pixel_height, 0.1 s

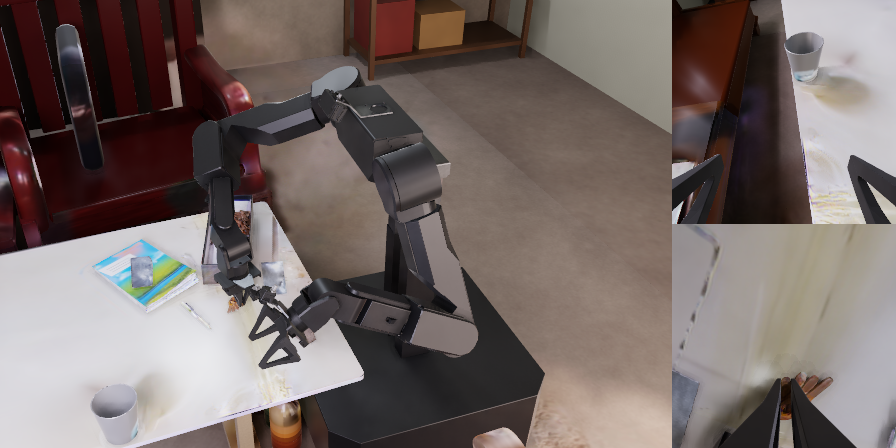R -241 1191 1394, 2 100 1, -81 2 -58, 7. L -155 1031 1058, -78 53 -33, -30 15 94, 99. Base. Camera 1214, 0 56 83, 100 0 0

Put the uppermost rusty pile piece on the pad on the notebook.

R241301025500500500494 L260349183500500500500
